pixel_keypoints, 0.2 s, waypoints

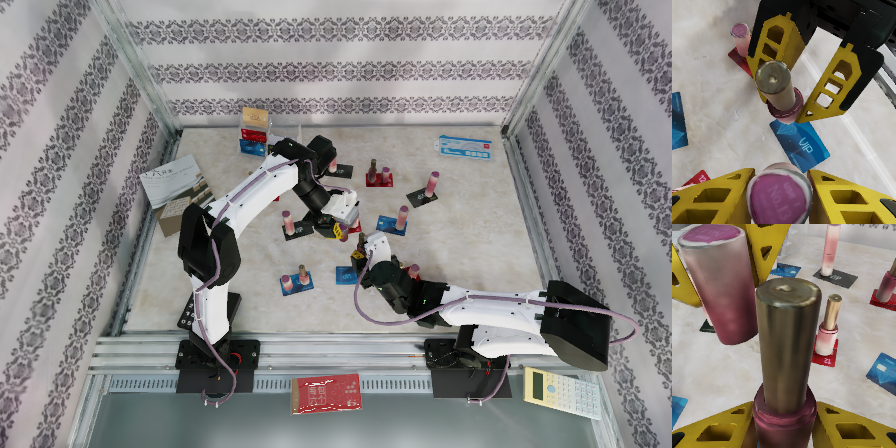R 65 69 907, -42 -51 75, 89 -38 23, 24. L 15 15 885, 56 67 49, -52 74 -42, 24. Camera 957, -2 -50 -87

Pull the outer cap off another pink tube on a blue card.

R537615534523554528532552519 L479460517505518519509510507
